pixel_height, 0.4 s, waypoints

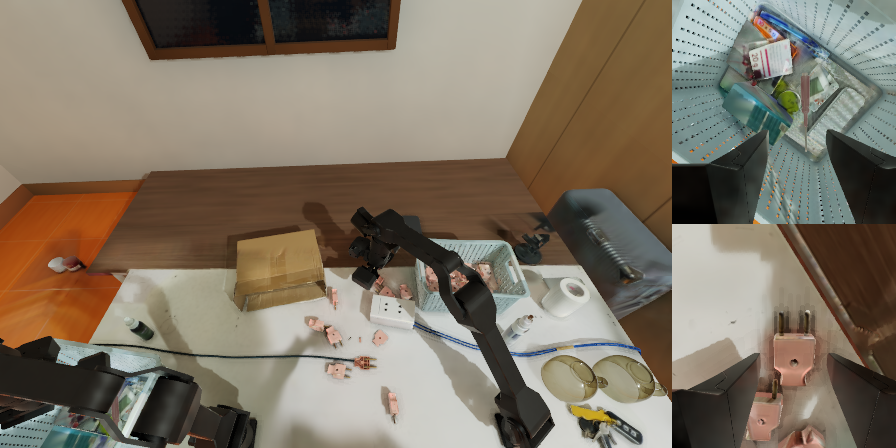R 95 780 480, -4 100 4, 59 0 81, 46. L -527 606 108, -20 98 2, 87 17 46, 40. Camera 817, -3 75 66, 100 3 0

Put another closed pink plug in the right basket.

R374276017499501500474 L065401211500500500499
